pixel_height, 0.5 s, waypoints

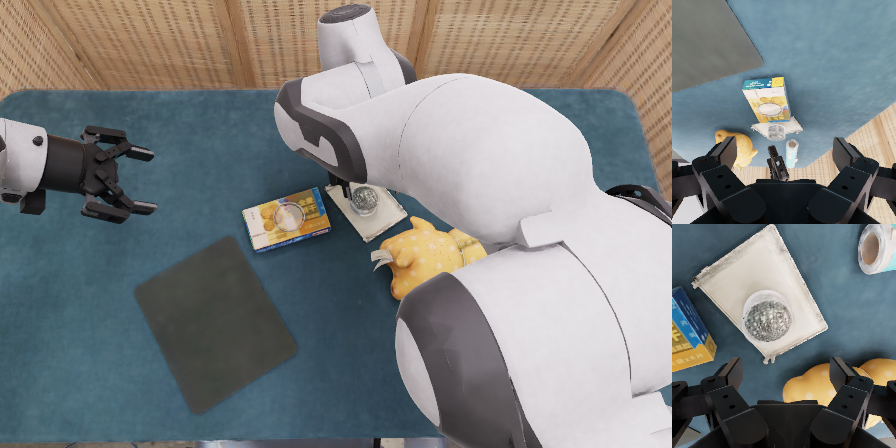R 72 780 367, 18 93 -33, 98 -15 9, 77. L -289 680 334, 70 70 14, -19 -1 98, 85. Camera 874, 1 93 36, 100 -1 0

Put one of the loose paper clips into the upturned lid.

R371191084503473490499 L149182191499500499500
